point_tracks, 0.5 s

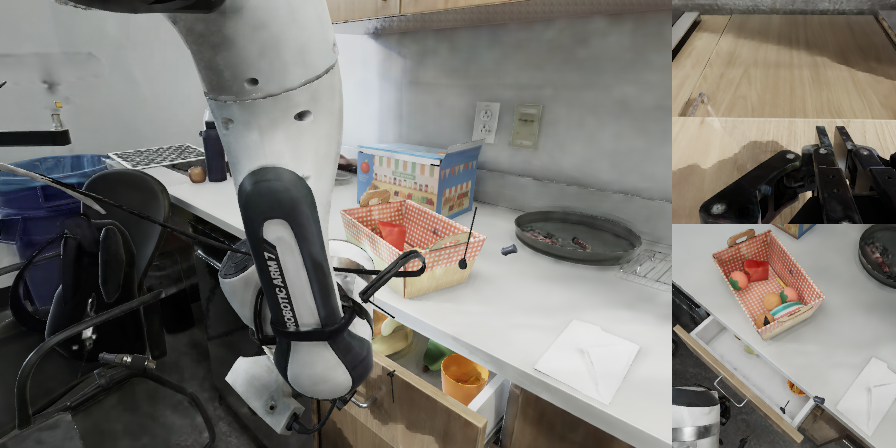R 2 290 669, 32 74 59, -68 -25 69, 10. Camera 589, -1 -93 -36
0: (311.2, 359.8, 0.598)
1: (343.5, 404.3, 0.659)
2: (331.1, 394.4, 0.679)

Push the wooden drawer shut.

0: (349.7, 340.1, 0.657)
1: (379.1, 377.3, 0.722)
2: (366.9, 369.0, 0.743)
